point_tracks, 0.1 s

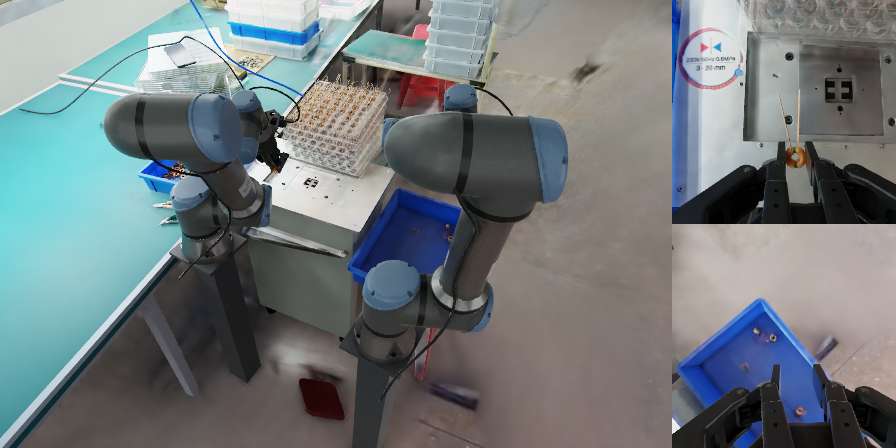R 370 -120 1253, 27 57 78, 39 67 -63, 33. L -197 -183 1429, 16 47 87, 92 25 -30, 20. Camera 962, 0 -71 -70
0: (462.9, 153.0, 1.160)
1: (459.4, 176.6, 1.270)
2: (469.9, 187.9, 1.237)
10: (265.1, 145.3, 1.324)
11: (281.4, 169.4, 1.423)
12: (270.7, 166.8, 1.435)

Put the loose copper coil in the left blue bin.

0: (457.0, 164.6, 1.235)
1: (454.7, 188.0, 1.341)
2: (461.7, 199.4, 1.306)
10: (245.9, 135.9, 1.355)
11: (262.7, 158.6, 1.456)
12: (257.9, 156.9, 1.464)
